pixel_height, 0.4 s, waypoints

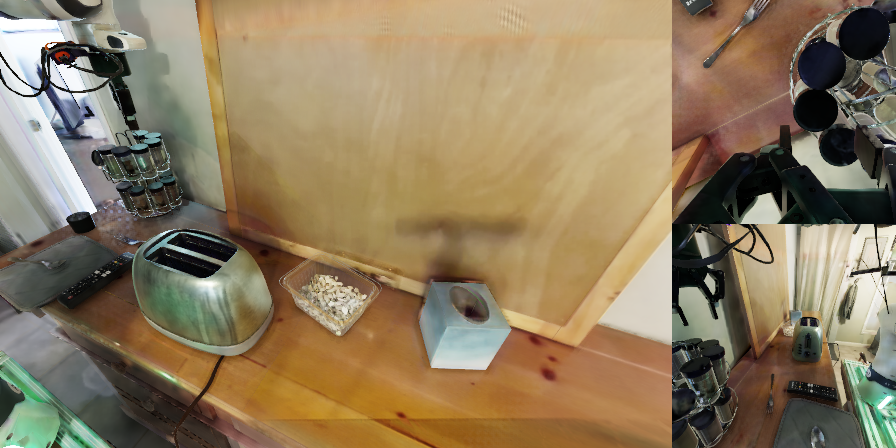R -535 241 778, 1 100 -1, -63 1 78, 51. Camera 546, 3 57 82, 100 -5 0

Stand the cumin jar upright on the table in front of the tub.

R139147239500505500499
